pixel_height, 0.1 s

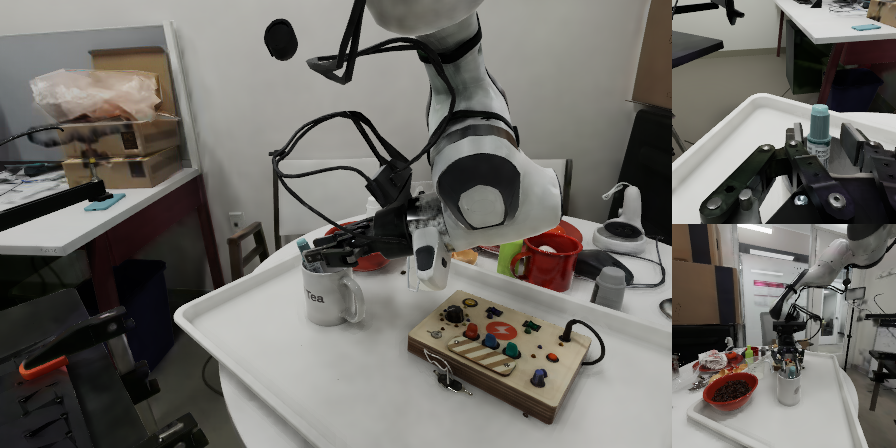R -50 282 561, -89 32 31, 33 0 94, 40. Camera 403, -2 39 92, 100 6 0

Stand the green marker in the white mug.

R324242137500500500499
